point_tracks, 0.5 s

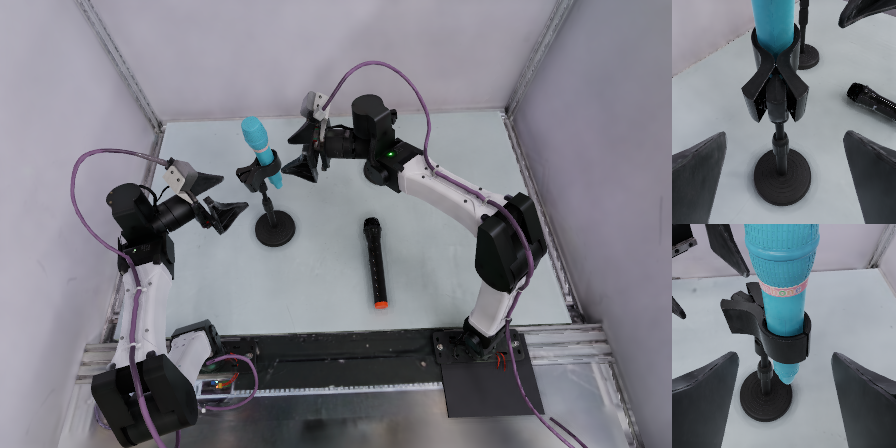R -97 -147 808, -98 -6 18, 13 -89 43, 71. L -223 -68 811, 74 -56 37, 67 64 -38, 85. Camera 937, -1 -49 -87
0: (346.2, 155.2, 0.787)
1: (285.4, 171.6, 0.788)
2: (293.4, 136.4, 0.828)
10: (178.7, 223.6, 0.767)
11: (244.2, 207.0, 0.791)
12: (215.8, 176.7, 0.831)

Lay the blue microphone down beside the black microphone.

0: (347.1, 154.6, 0.781)
1: (285.9, 171.2, 0.782)
2: (293.6, 135.6, 0.821)
10: (179.1, 224.1, 0.768)
11: (244.5, 207.5, 0.793)
12: (216.1, 177.4, 0.833)
